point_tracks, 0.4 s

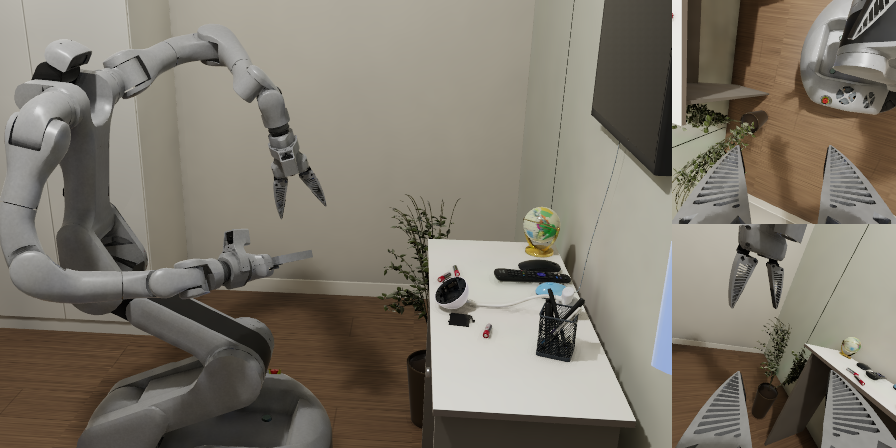R -117 89 1959, 63 -9 77, 75 -19 -63, 119. L -95 -44 2146, 23 85 47, -96 28 -3, 119. Base. Camera 817, 0 -94 -34
0: (258.5, 264.4, 1.867)
1: (272.5, 262.4, 2.003)
2: (310.5, 253.8, 1.915)
10: (291.6, 171.4, 2.090)
11: (279.3, 215.4, 2.144)
12: (325.9, 201.8, 2.148)
base: (0.000, 0.000, 0.000)

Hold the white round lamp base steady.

0: (258.5, 264.5, 1.867)
1: (272.6, 262.3, 2.003)
2: (310.5, 253.8, 1.915)
base: (0.017, -0.009, 0.000)
